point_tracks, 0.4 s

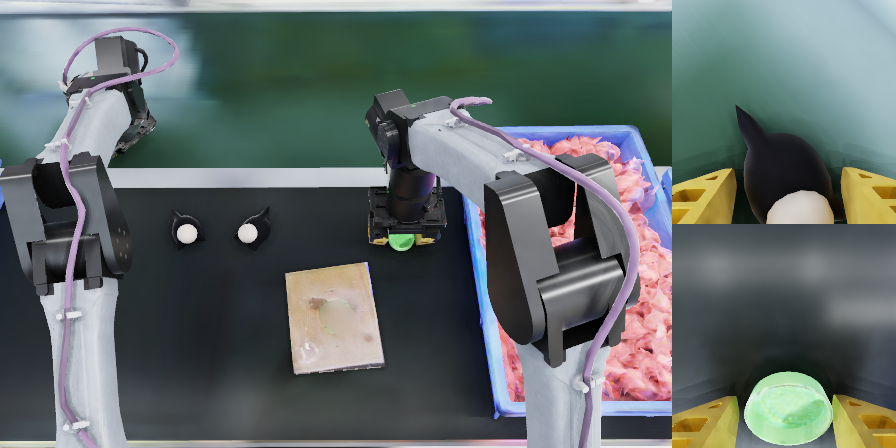R 97 19 794, 0 53 85, 100 -1 0, 44. L -390 -152 926, -47 9 88, 63 -66 41, 51. Camera 702, 0 -52 -86
0: (409.7, 190.5, 0.692)
1: (379.4, 236.8, 0.794)
2: (421.6, 236.5, 0.794)
10: (121.9, 119.4, 0.821)
11: (129.9, 125.8, 0.940)
12: (97.7, 149.7, 0.912)

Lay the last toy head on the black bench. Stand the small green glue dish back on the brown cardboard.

0: (409.7, 190.6, 0.691)
1: (382.7, 236.8, 0.794)
2: (418.3, 236.5, 0.794)
10: (122.0, 119.3, 0.821)
11: (128.1, 127.1, 0.939)
12: (100.0, 147.9, 0.914)
